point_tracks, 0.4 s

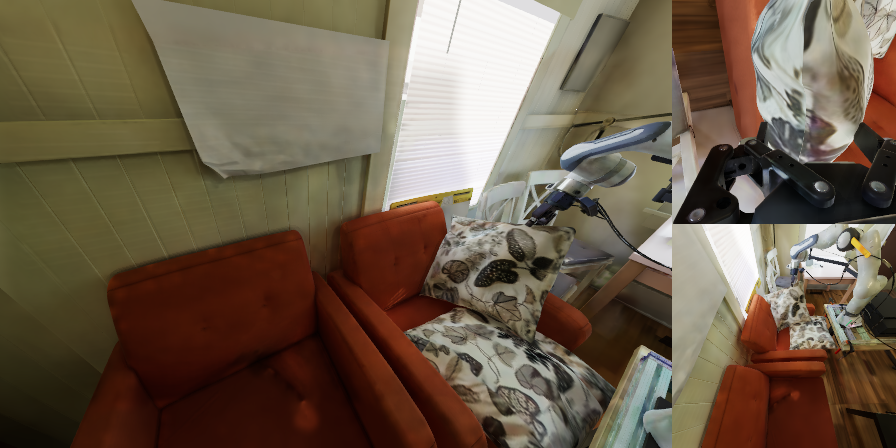R 813 20 885, -50 80 35, -78 -23 -59, 88. Camera 548, 3 -86 -52
0: (554.2, 205.1, 0.844)
1: (532.7, 231.4, 0.917)
2: (526.7, 225.9, 0.854)

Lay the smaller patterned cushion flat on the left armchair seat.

0: (554.2, 206.7, 0.838)
1: (532.7, 233.1, 0.911)
2: (527.7, 228.3, 0.845)
